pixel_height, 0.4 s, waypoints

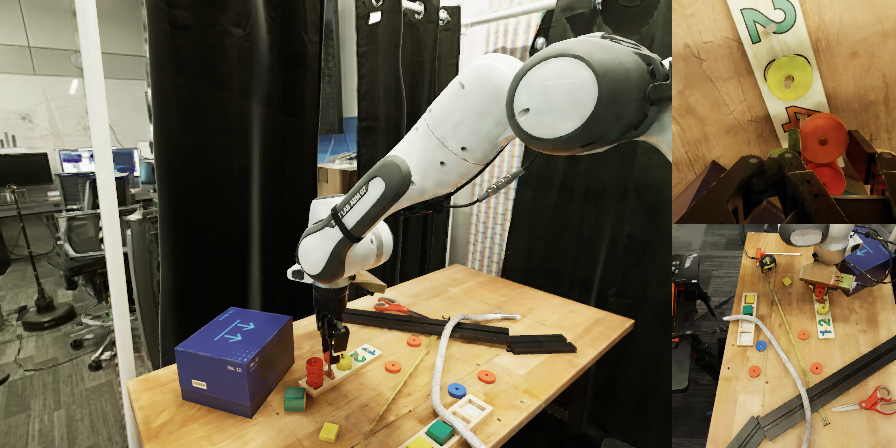R -21 467 711, -1 100 0, 39 0 -92, 35. Camera 537, -1 24 97, 100 2 0

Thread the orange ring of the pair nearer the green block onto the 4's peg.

R332353072500500499490
